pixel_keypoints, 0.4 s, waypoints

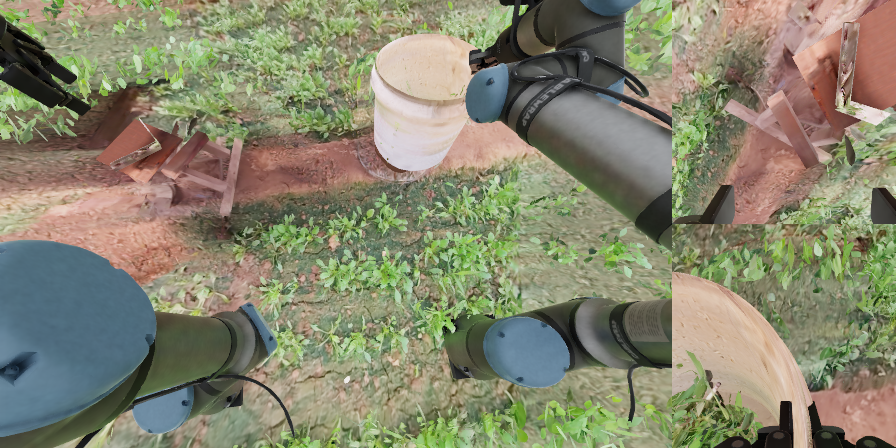R 342 -374 651, -7 -21 97, 99 -10 5, 10. L -454 -228 481, 22 24 94, -57 -75 33, 87. Camera 775, -3 -37 -93

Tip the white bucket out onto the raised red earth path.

R687206427644246441653245440 L150219499238282501255338498
